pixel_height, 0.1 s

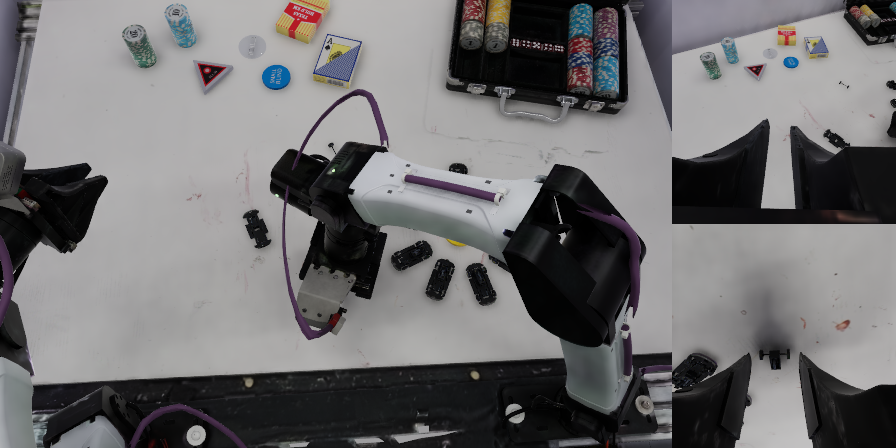R 19 778 260, -4 98 -19, -96 1 28, 47. L -287 565 288, 44 11 89, 90 -3 -44, 19. Camera 803, 0 93 37, 100 0 0

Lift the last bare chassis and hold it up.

R332243065503544506510 L054169239494480505499
